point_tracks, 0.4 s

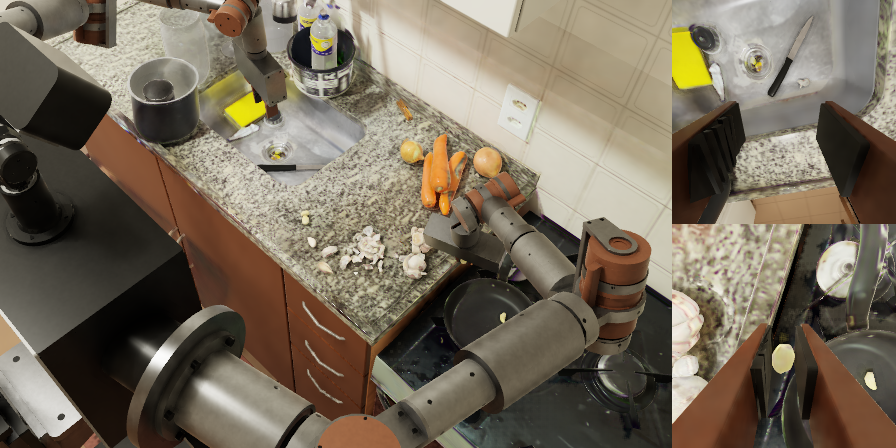R 255 63 1338, 19 28 94, 88 37 -28, 13. L -155 -265 1505, 4 57 82, 54 68 -50, 46. Camera 1285, 0 -60 -80
0: (465.3, 240.8, 1.225)
1: (458.0, 253.1, 1.343)
2: (473.8, 259.6, 1.334)
10: (258.4, 62.3, 1.407)
11: (273.1, 112.9, 1.489)
12: (258.7, 95.3, 1.522)

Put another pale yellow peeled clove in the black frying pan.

0: (490.9, 267.8, 1.197)
1: (483.7, 281.9, 1.312)
2: (496.5, 289.0, 1.302)
10: (258.4, 62.3, 1.407)
11: (273.2, 112.9, 1.489)
12: (258.7, 95.2, 1.522)
